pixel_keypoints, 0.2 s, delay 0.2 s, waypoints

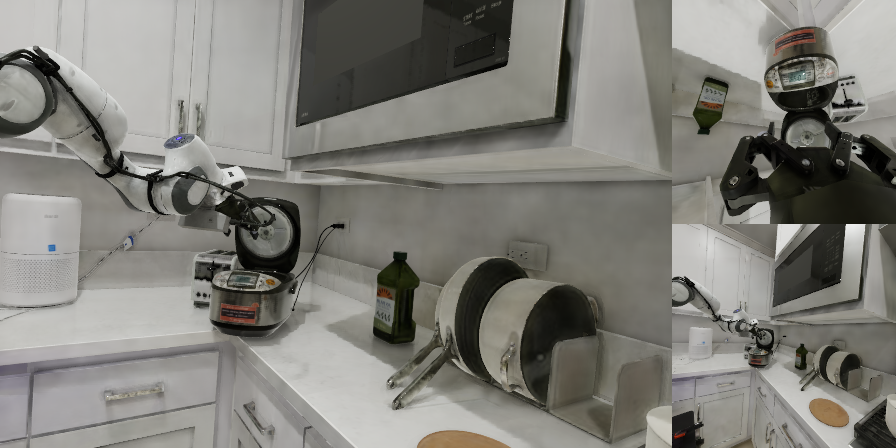R -261 33 1138, 23 64 73, -93 -8 37, 87. Camera 391, 8 -100 -4

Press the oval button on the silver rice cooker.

R389476501423522503394516500
